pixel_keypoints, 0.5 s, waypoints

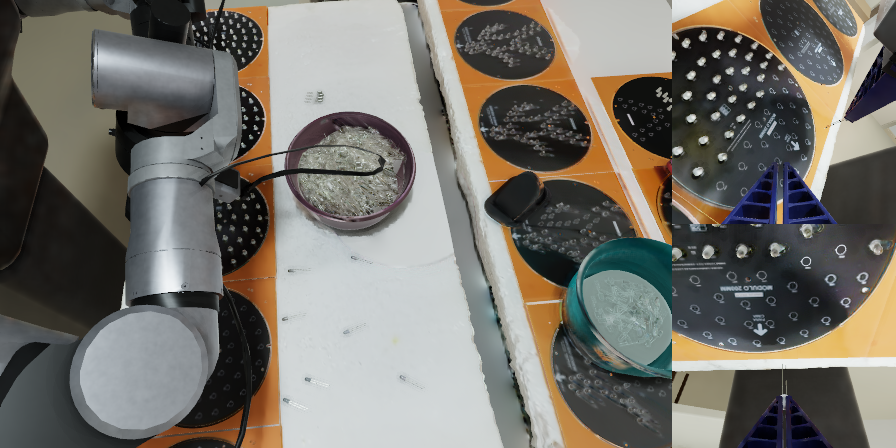R -268 -7 645, -34 44 83, 8 89 -44, 4. L -241 -92 700, 15 99 -1, -64 9 -76, 6. Camera 643, 0 -45 -89

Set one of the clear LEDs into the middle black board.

R316431520314486514313504517 L333296500339410503351411498
